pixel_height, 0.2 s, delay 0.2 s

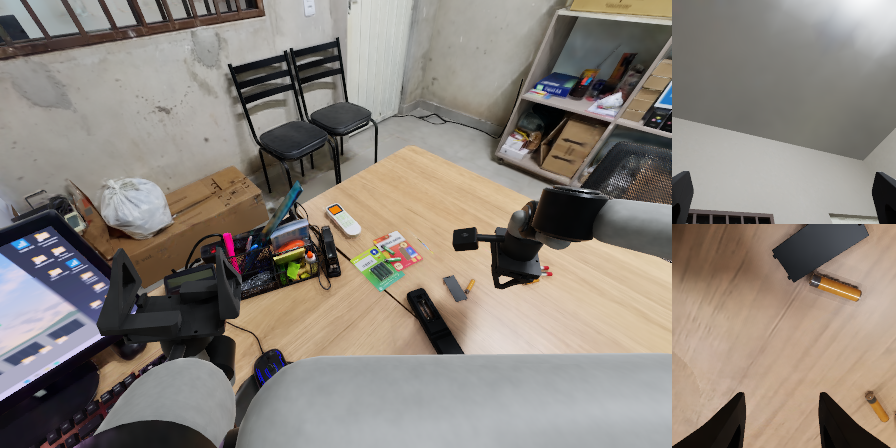R 324 481 310, 5 100 -1, 34 -1 94, 36. L -180 229 175, 18 -95 26, 95 23 19, 89. Base. Camera 602, -2 72 70, 100 2 0

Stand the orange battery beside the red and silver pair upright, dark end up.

R500277121500500500500 L172260372500500500500 B519504500
